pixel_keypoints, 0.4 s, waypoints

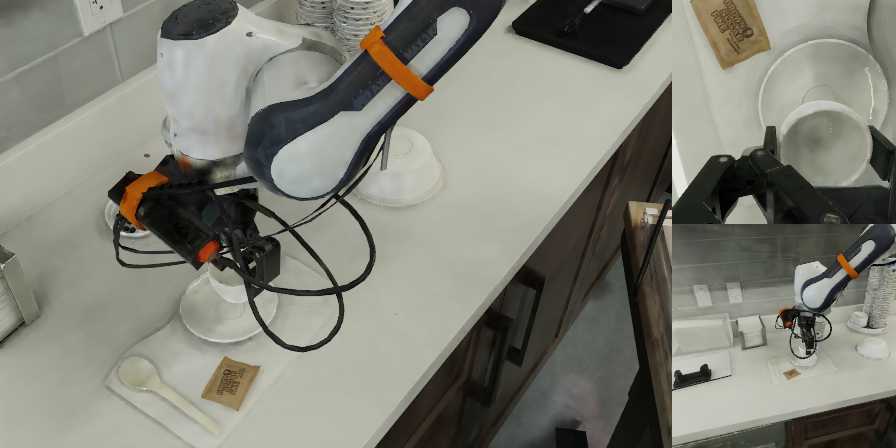R -119 61 908, 1 70 71, -73 -48 48, 63. Camera 754, 0 -71 -70

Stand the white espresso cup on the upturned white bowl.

R472337570494471567455433558
